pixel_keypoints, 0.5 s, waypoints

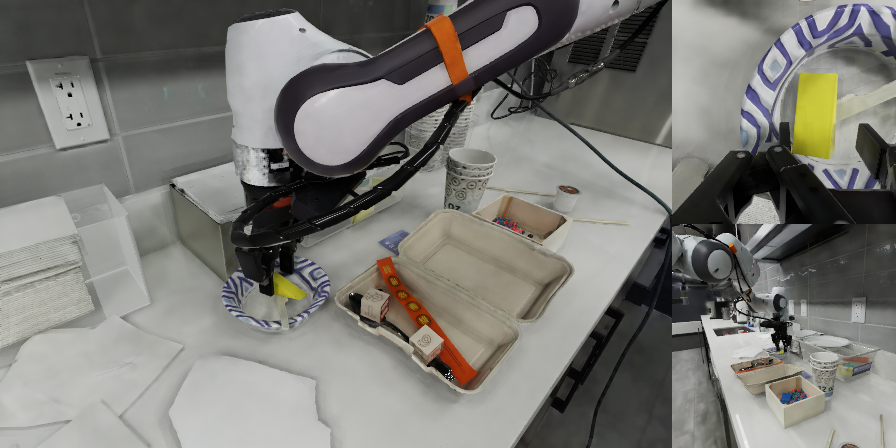R -86 79 586, -3 85 53, -42 47 -78, 52. Camera 422, 4 -85 -53

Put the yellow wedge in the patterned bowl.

R444432453457525466436571451
